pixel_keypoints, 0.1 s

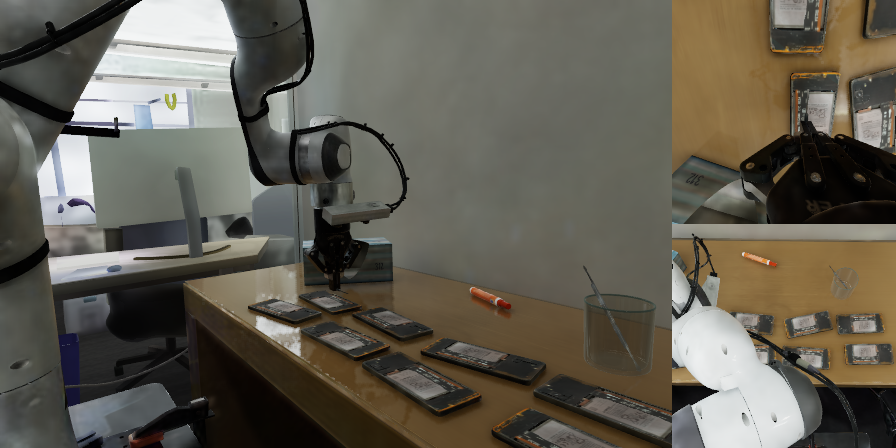R -3 127 942, 4 99 15, -87 11 -48, 4. Camera 272, -4 -99 -11

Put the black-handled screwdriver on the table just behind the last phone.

R513501527517582523510584526
